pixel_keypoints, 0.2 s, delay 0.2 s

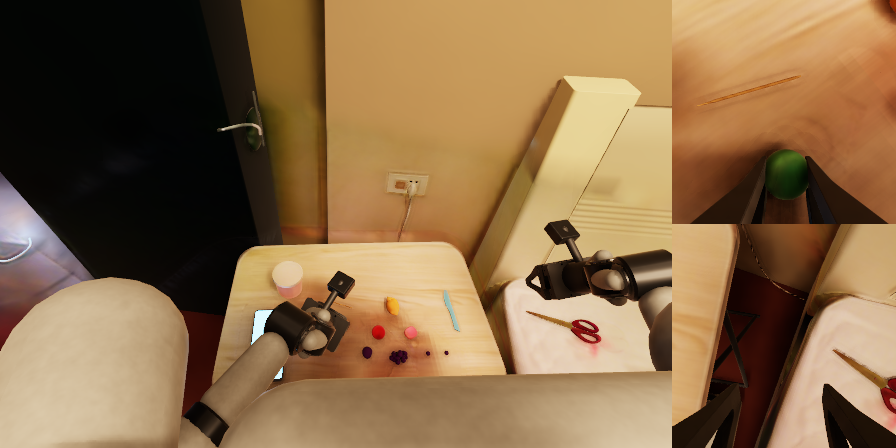R 436 118 702, -11 21 97, 98 -15 14, 52. L -5 221 736, 30 26 92, 82 41 -39, 23. Base. Camera 702, 0 -69 -72

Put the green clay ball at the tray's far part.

R752578500688588500720579501 L480649500505654502492641497 B500500500
